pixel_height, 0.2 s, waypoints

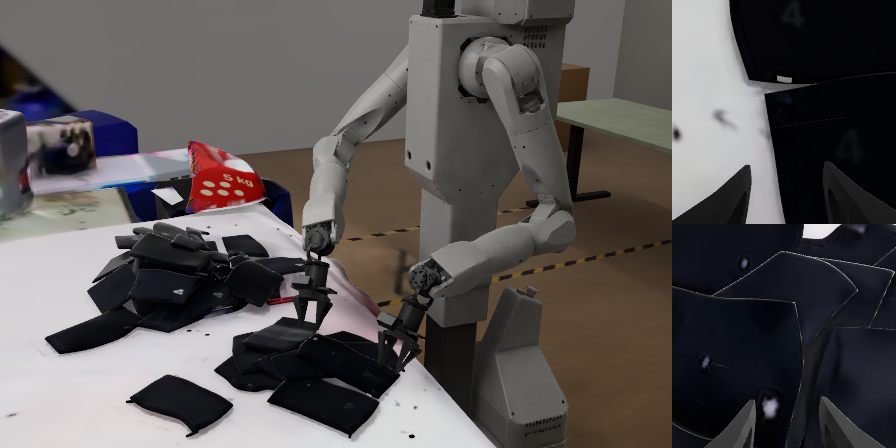R -65 844 1590, -12 82 -56, -94 8 32, 39. L 125 876 1453, -41 81 -41, -76 -5 65, 44. Base. Camera 935, 0 34 94, 100 0 0

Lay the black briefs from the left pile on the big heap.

R311325091500499500499 L390365057501500500499 B500500500
